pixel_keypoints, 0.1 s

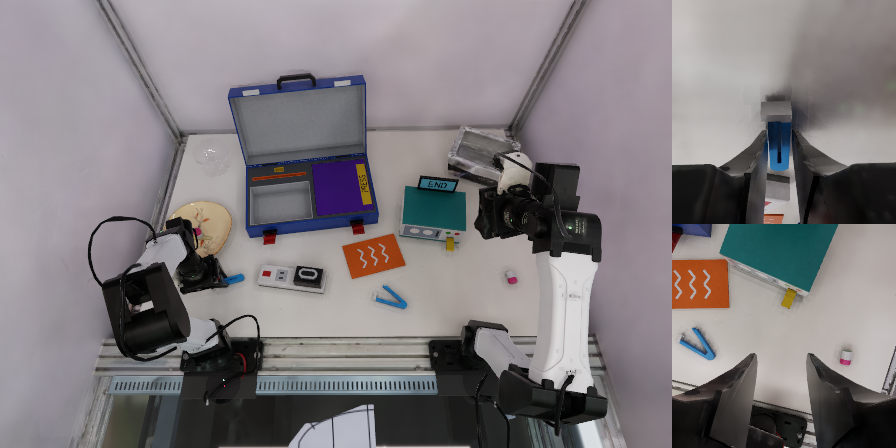R 320 -9 779, -16 -22 96, 97 -23 11, 37. L -311 156 1010, 4 52 85, -30 -81 51, 16. Camera 962, -3 -50 -86

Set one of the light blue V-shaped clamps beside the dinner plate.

R689516497638499497665489497 L370555502384578498386589506
